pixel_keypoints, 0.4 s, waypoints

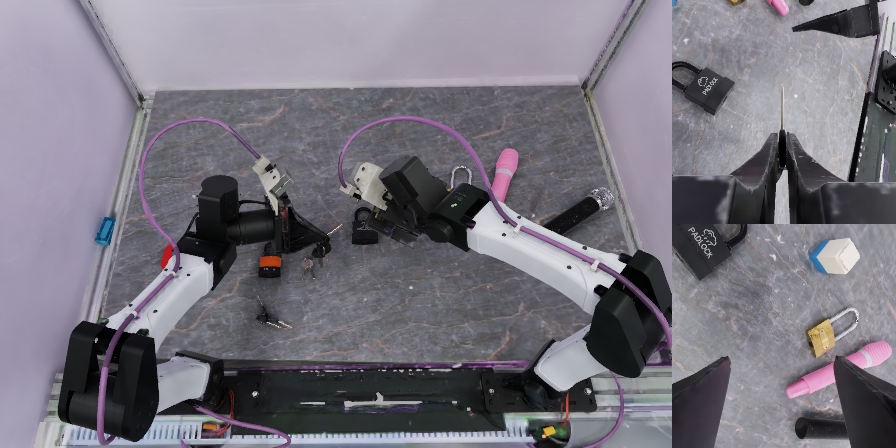R 139 -32 938, -19 -18 96, 43 -90 -9, 76. L -32 17 909, 93 -15 32, 35 51 -79, 5. Camera 979, -3 -47 -88

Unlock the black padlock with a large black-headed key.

R563476533534501529578459538 L417535502484525505481517501
